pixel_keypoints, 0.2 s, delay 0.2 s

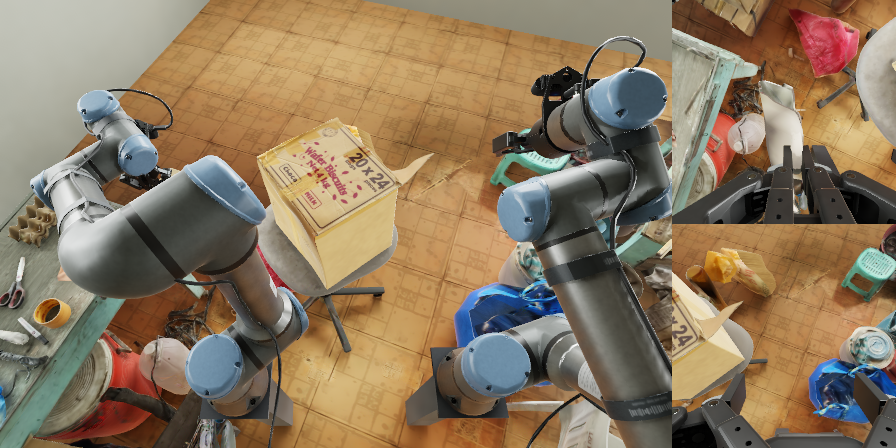R 370 -144 806, 1 4 100, 100 0 -1, 87. L -479 -85 1084, 2 50 86, 100 -6 1, 9. Camera 1173, -2 -50 -86

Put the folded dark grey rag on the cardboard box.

L331377451353423456345424456
